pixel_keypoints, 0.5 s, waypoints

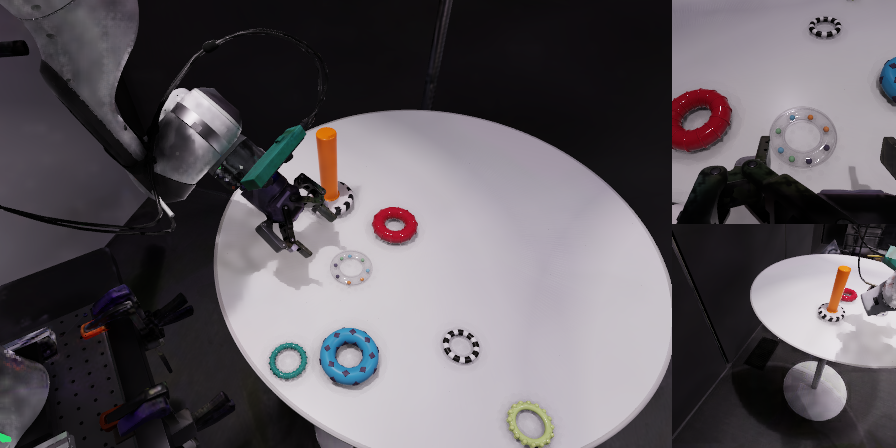R -24 25 791, 74 64 21, -47 71 -53, 87. Camera 691, 0 -67 -74

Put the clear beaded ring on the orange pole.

R456495542515520550496582539
